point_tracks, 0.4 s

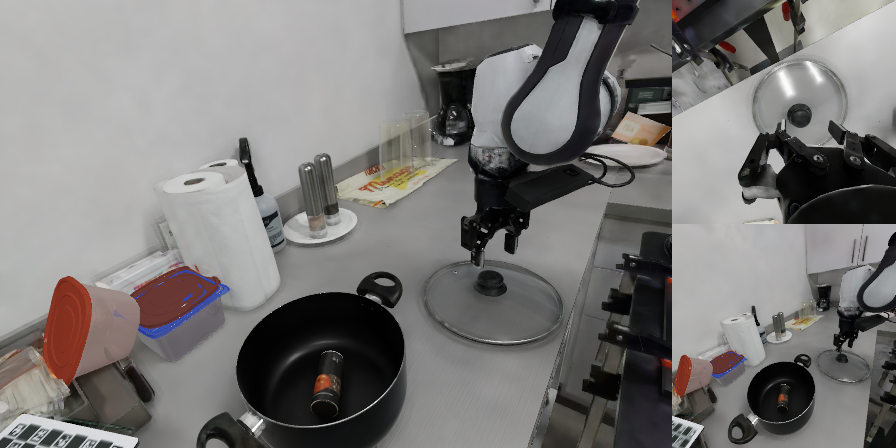R 287 62 637, 15 89 43, -90 30 -32, 75. Camera 483, -14 -88 -45
0: (497.2, 196.9, 0.586)
1: (513.2, 249.4, 0.652)
2: (474.0, 267.0, 0.621)

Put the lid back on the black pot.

0: (494.2, 215.4, 0.609)
1: (509.1, 263.5, 0.678)
2: (471.7, 281.3, 0.647)
